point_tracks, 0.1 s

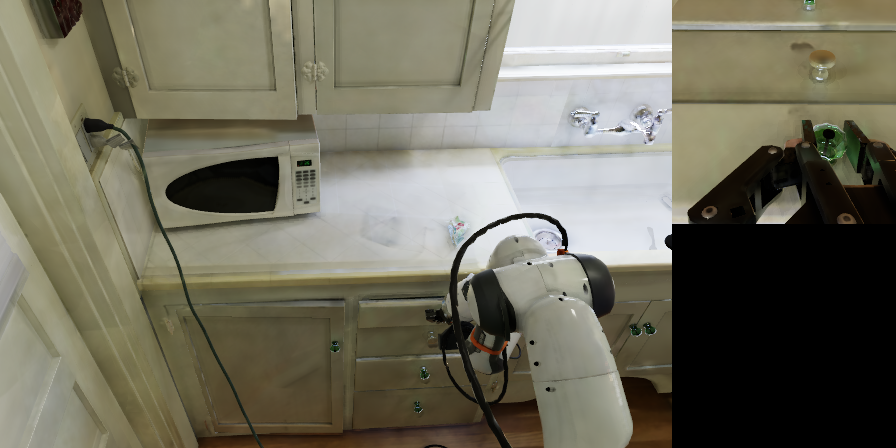R 300 265 1476, -3 34 94, -100 3 -4, 28. Camera 1064, 0 -73 -69
0: (454.1, 311.2, 1.364)
1: (452.4, 319.1, 1.477)
2: (435.3, 319.7, 1.475)

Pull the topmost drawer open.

0: (460.2, 329.5, 1.319)
1: (453.3, 339.1, 1.429)
2: (445.8, 339.4, 1.428)
